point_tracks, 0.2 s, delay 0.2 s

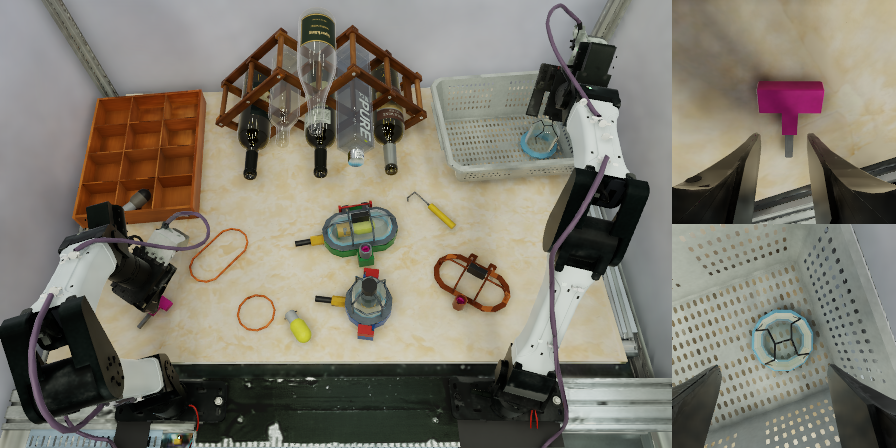R 463 -240 1035, 23 -32 92, 96 22 -17, 78. L -374 154 984, 11 35 93, 85 45 -27, 34. Camera 957, -4 -48 -87
0: (567.3, 116.5, 0.925)
1: (532.1, 105.4, 1.043)
2: (580.3, 114.0, 1.027)
10: (117.0, 287.5, 0.873)
11: (158.8, 308.1, 0.977)
12: (138.7, 294.6, 0.992)

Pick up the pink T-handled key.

0: (569.5, 112.5, 0.914)
1: (534.0, 101.2, 1.032)
2: (582.5, 110.1, 1.016)
10: (122.3, 292.3, 0.889)
11: (162.9, 313.2, 0.992)
12: (143.4, 300.1, 1.008)
